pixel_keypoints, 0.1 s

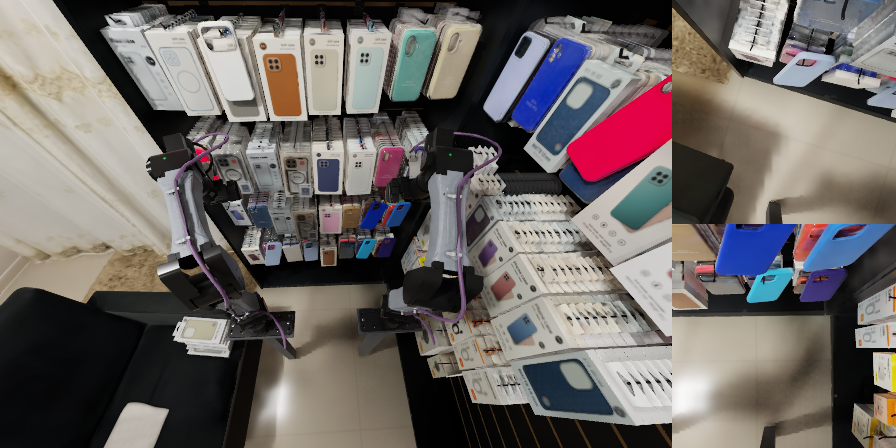R 220 -83 671, -3 15 99, 100 -3 3, 93. L -362 -71 682, -14 18 97, 94 -27 19, 93. Camera 1092, 2 -60 -80

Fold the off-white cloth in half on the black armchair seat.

L358448528391457527354476515
